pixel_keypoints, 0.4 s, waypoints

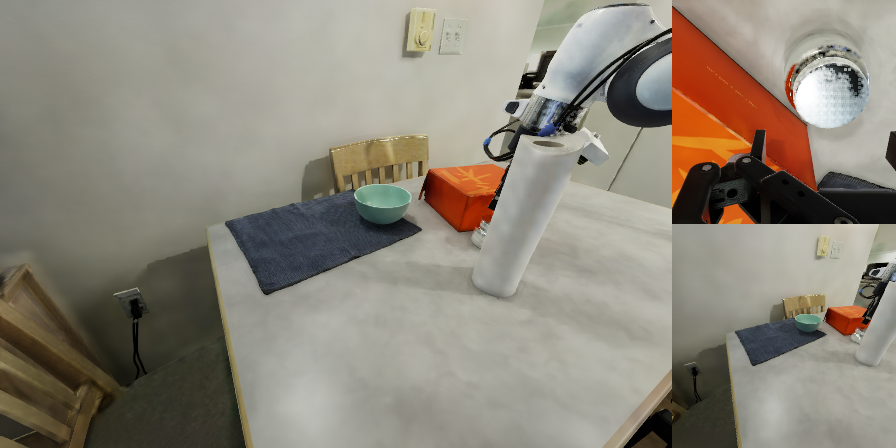R 360 -49 599, -15 78 61, -58 43 -69, 88. Camera 373, -2 -86 -51

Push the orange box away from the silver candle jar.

R662358571635424560641449546
